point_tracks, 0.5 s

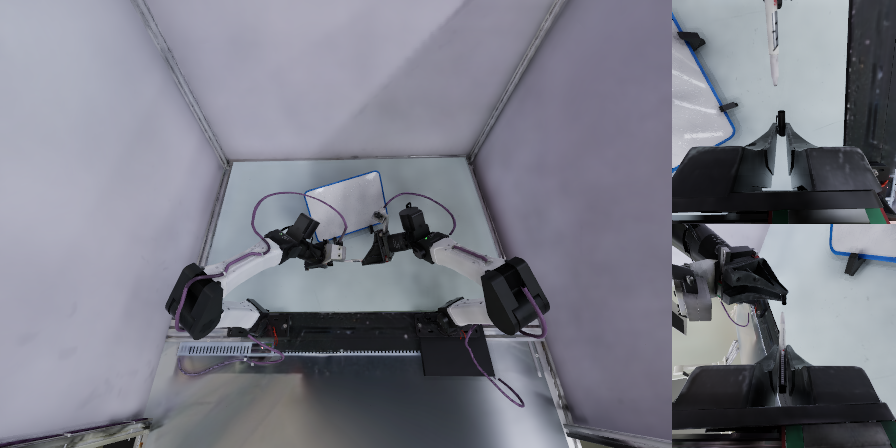R 95 116 872, -91 22 35, 34 -12 93, 9. L -34 135 914, 66 37 66, -5 89 -44, 11. Camera 948, -3 -51 -86
0: (402.2, 253.2, 0.829)
1: (364.3, 260.9, 0.858)
2: (366.3, 258.8, 0.885)
10: (299.4, 253.4, 0.835)
11: (325.5, 268.2, 0.907)
12: (326.2, 259.4, 0.921)

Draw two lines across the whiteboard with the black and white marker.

0: (408.3, 252.0, 0.817)
1: (369.8, 256.6, 0.857)
2: (371.5, 255.1, 0.875)
10: (307.1, 270.9, 0.854)
11: (325.0, 283.6, 0.944)
12: (324.6, 278.2, 0.954)
